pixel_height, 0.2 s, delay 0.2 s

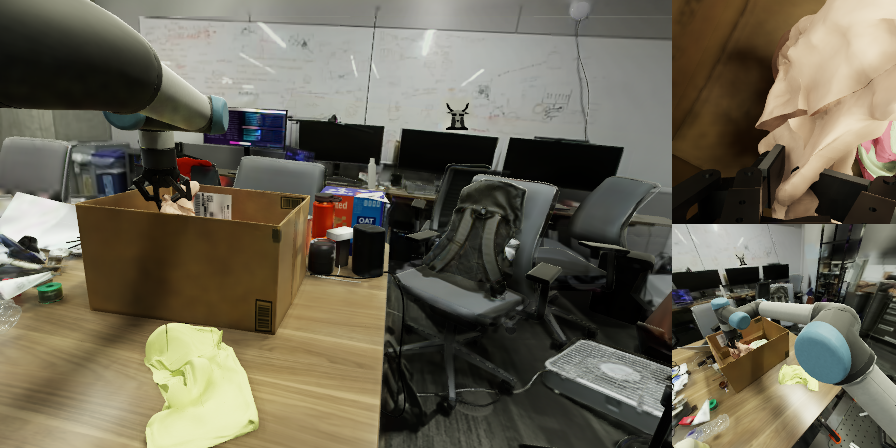R -425 214 841, 0 99 13, 92 -5 39, 5. Camera 456, 2 26 97, 100 -7 0

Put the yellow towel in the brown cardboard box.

R164208239499500500495
